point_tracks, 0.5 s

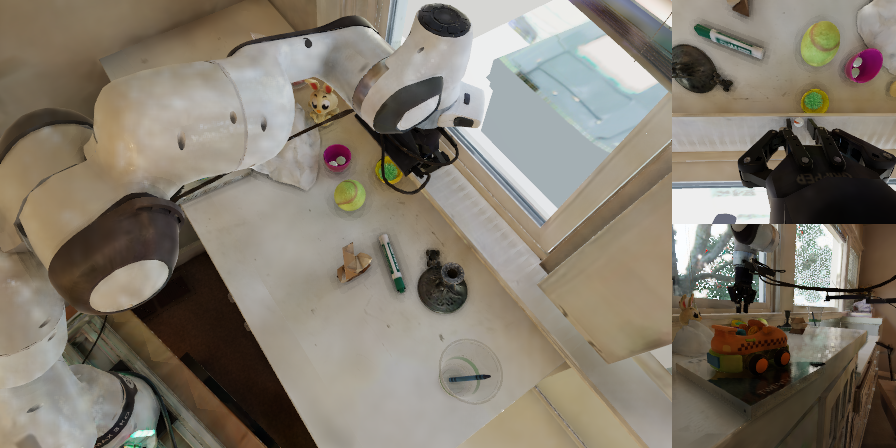R 154 -119 877, 5 41 91, -56 -74 37, 34. Camera 811, 1 -46 -89
0: (422.6, 125.6, 0.767)
1: (424.0, 172.9, 0.867)
2: (406.5, 153.5, 0.887)

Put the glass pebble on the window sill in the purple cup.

0: (414.3, 119.1, 0.760)
1: (411.1, 161.8, 0.865)
2: (404.7, 154.7, 0.873)
